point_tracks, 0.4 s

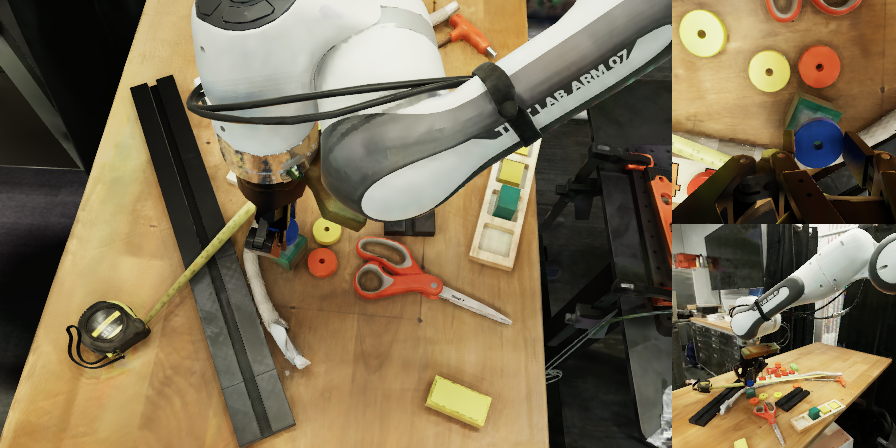R -61 4 685, 0 45 90, -23 87 -43, 35. Camera 685, -1 -44 -90
0: (273.1, 172.7, 0.577)
1: (288.9, 206.5, 0.697)
2: (276.0, 248.7, 0.673)

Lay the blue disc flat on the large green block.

0: (271.4, 176.2, 0.583)
1: (285.7, 221.9, 0.695)
2: (280.7, 237.0, 0.687)
